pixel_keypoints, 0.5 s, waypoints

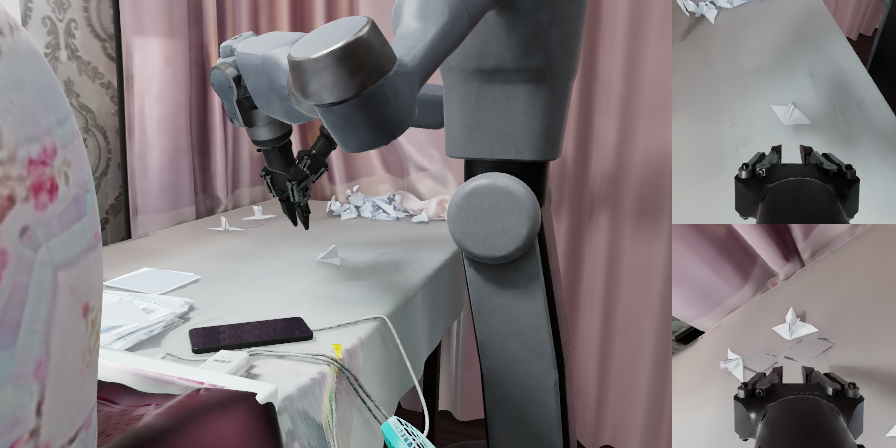R -116 -75 1485, -58 79 20, 64 29 71, 26. L -64 -2 1052, 22 79 57, 75 24 -62, 26. Camera 294, 0 -98 -20

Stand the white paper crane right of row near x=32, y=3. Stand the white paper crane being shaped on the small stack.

R432401465418461505436458496 L451416584477507550469501556
